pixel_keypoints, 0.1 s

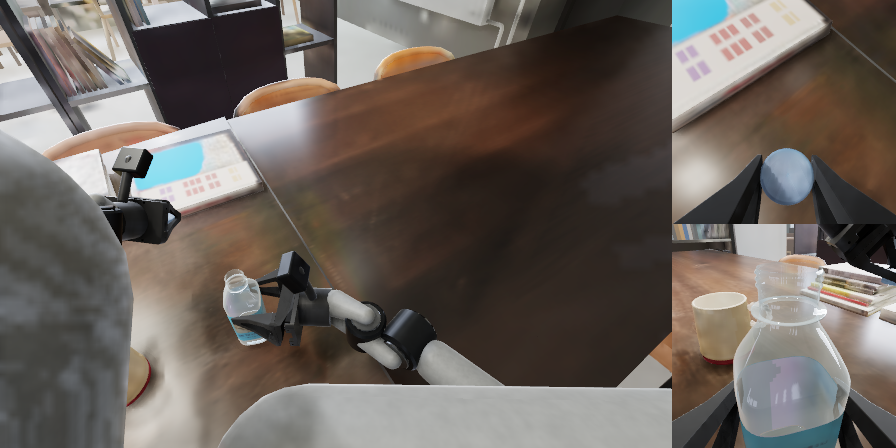R -141 124 516, -100 -2 9, 8 -72 69, 56. L -302 -14 595, 13 -9 99, 99 11 -12, 30. Base. Camera 552, 0 -69 -72

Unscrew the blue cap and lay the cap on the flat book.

R486624500407633529413604473 L282491541340484536320483532 B500500500
